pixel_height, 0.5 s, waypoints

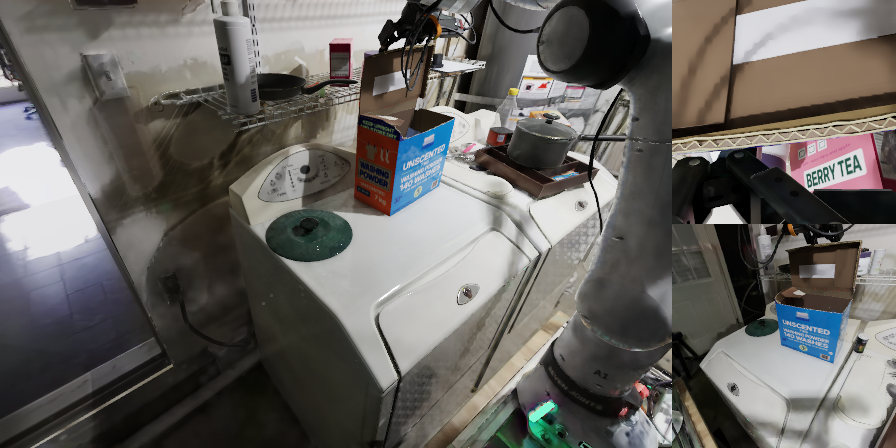R 166 142 1059, -31 78 54, -88 -2 -47, 76. Camera 562, 1 58 81, 100 -1 0

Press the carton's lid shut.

R415071387495499495499
